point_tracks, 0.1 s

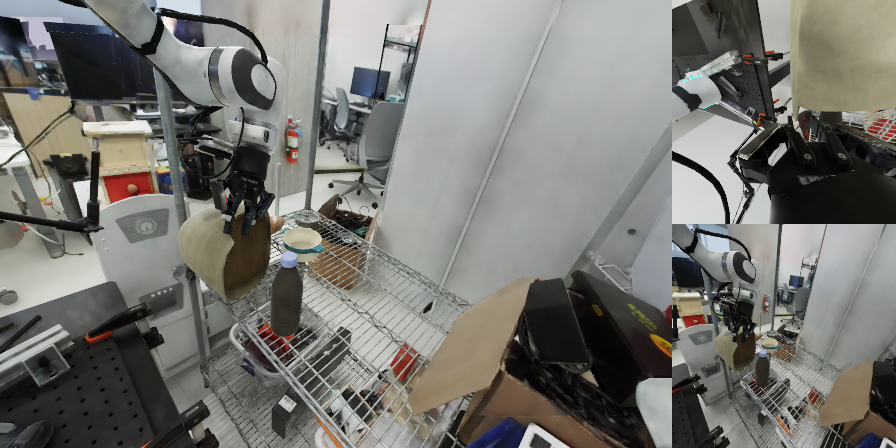R -204 11 583, -20 98 -2, 62 14 77, 36. Camera 559, 13 -86 -49
0: (248.8, 172.5, 0.585)
1: (224.4, 227.7, 0.561)
2: (248.7, 231.2, 0.604)

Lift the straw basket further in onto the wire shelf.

0: (240.6, 188.5, 0.573)
1: (216.6, 246.0, 0.553)
2: (241.7, 247.4, 0.596)
